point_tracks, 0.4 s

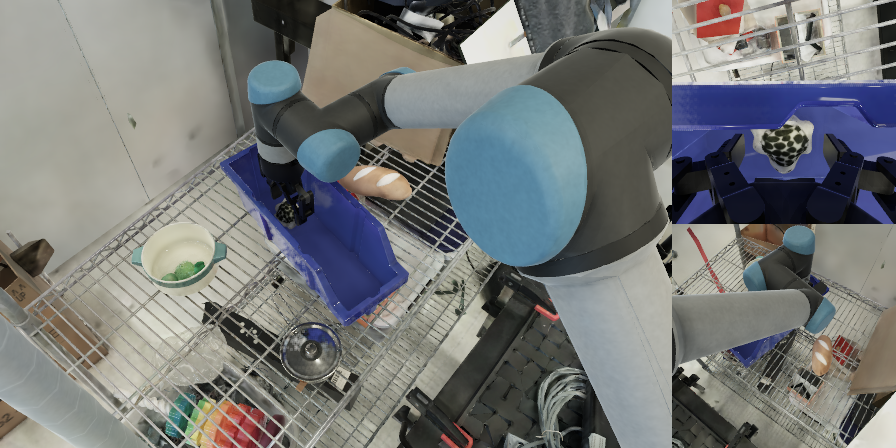R -89 -34 986, 0 59 81, 62 64 -46, 70. Camera 825, 0 -59 -81
0: (283.1, 161.8, 0.889)
1: (274.9, 191.1, 1.007)
2: (302.6, 221.0, 0.965)

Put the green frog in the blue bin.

0: (271.1, 115.7, 0.803)
1: (267.2, 157.4, 0.917)
2: (292.4, 182.4, 0.881)
